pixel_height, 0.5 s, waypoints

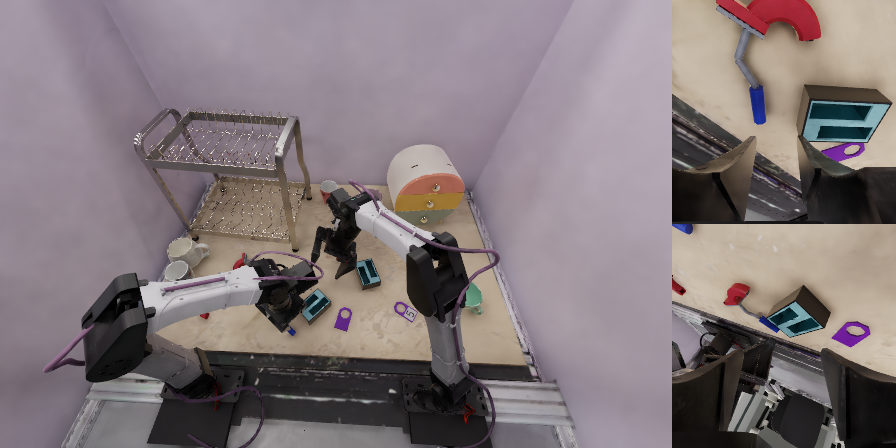R -39 682 384, -44 89 -10, 89 43 -15, 78. L -130 737 258, -10 98 17, 65 -6 76, 41. Camera 801, -1 78 63, 100 1 0

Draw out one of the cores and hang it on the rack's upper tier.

R325269121501501500501 L288323060495500507499
